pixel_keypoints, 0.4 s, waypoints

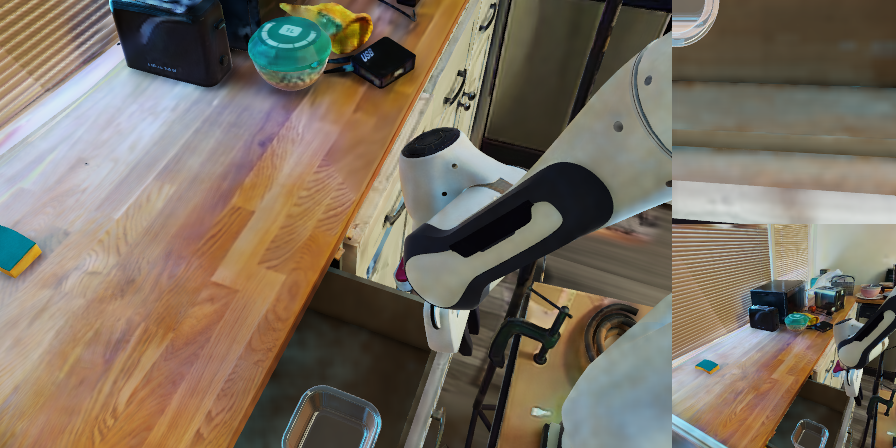R 192 163 877, 27 77 57, 37 -63 68, 37. Camera 928, 0 -66 -75

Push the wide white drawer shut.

R588571517591682523601634524
